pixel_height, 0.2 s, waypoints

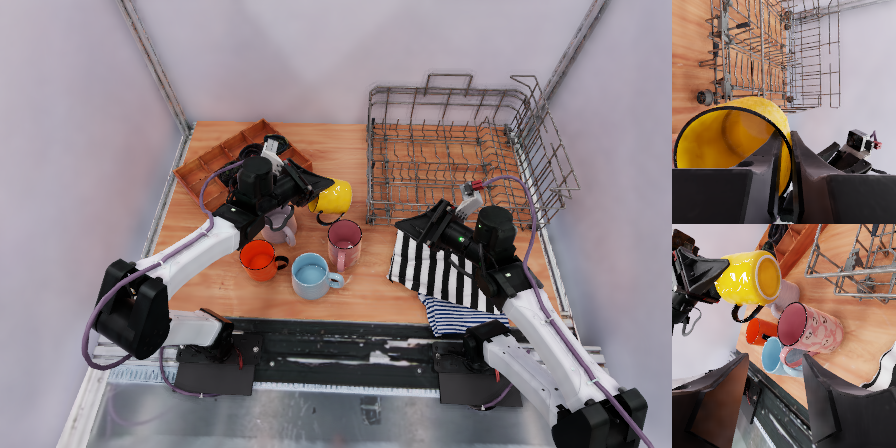R 152 701 423, -66 24 71, 57 78 26, 49. L -25 683 531, 68 24 69, 38 -92 -5, 8. Camera 928, -1 85 52, 100 1 0

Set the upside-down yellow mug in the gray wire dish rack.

R394218265505494521499 L326173293508498472492
